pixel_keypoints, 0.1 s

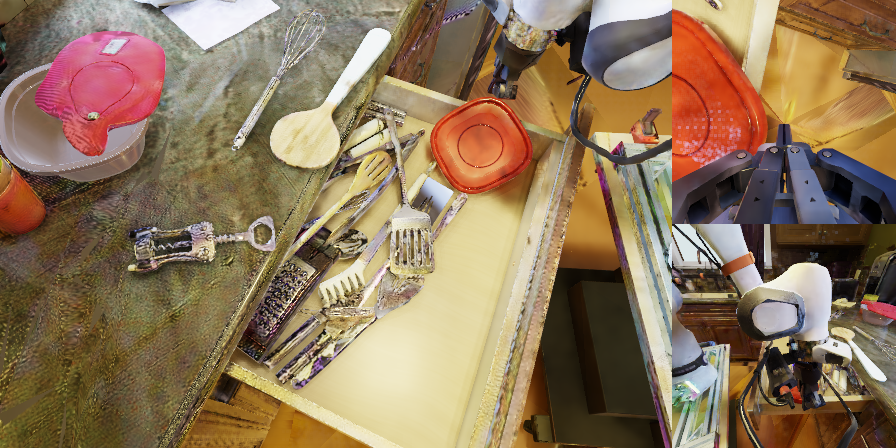R 285 -242 769, 6 22 97, 16 -96 21, 0. Camera 514, 0 -45 -89

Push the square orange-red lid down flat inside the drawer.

R675232521652298520653288518
